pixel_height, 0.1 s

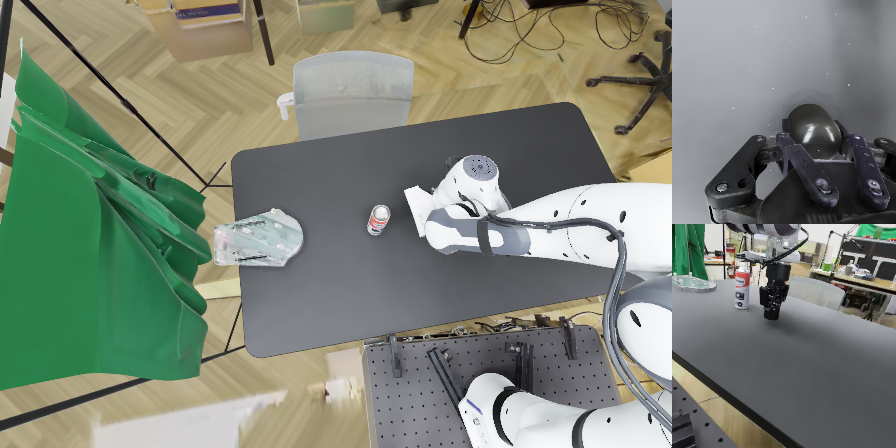R 289 892 285, -2 100 -3, -21 2 98, 51. Camera 928, 0 95 30, 100 0 0

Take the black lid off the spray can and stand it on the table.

R428222024503500498459
